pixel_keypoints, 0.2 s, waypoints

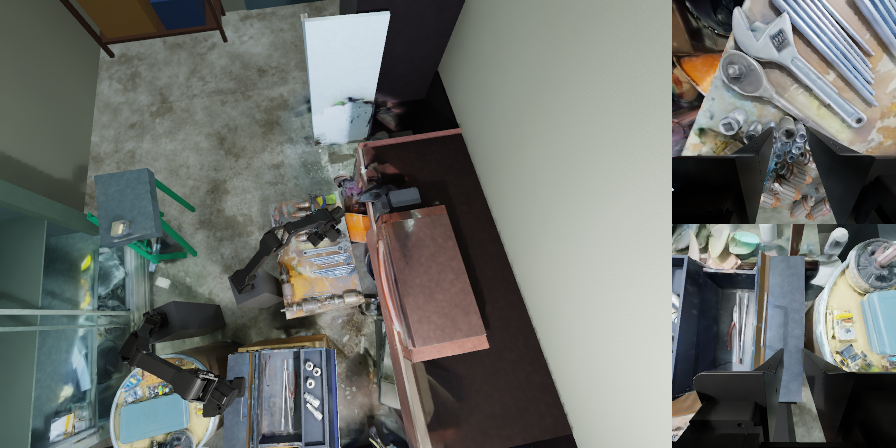R -409 621 1032, 2 67 74, -100 7 -5, 20. L -58 50 1439, -1 32 95, -69 68 -24, 37. Camera 1458, 0 -31 -95

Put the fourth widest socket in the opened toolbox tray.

R378740500394751500386753501 L488504508486518508492510506
